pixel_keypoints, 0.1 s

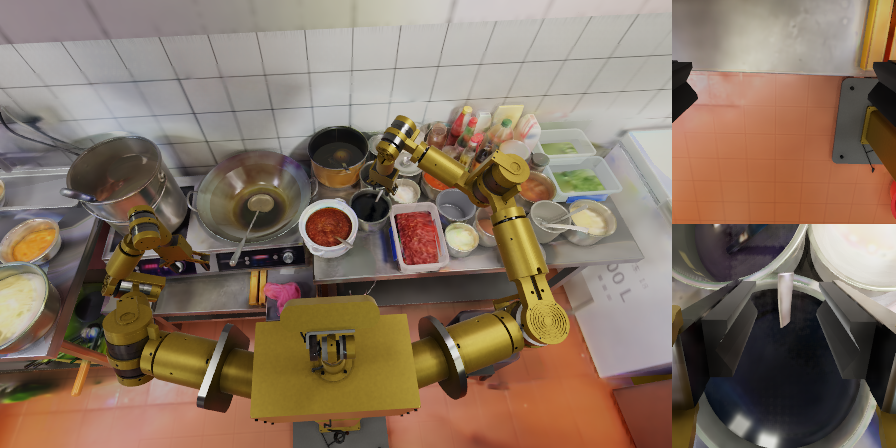R 166 -125 1294, 9 17 98, 87 47 -16, 36. L -502 164 1258, 2 50 86, 100 -8 2, 91. Camera 1428, -2 -52 -85

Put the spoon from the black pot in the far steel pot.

R545439507538450505549457507 L346548500375567500344571500
